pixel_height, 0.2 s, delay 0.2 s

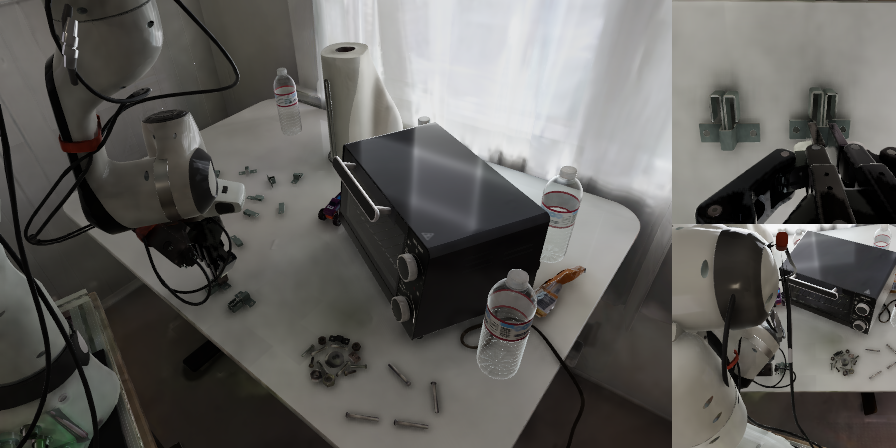R -285 627 647, -1 100 0, -75 0 67, 11. Camera 647, -5 62 78, 100 9 0

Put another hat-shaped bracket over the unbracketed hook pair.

R220276019500500500494
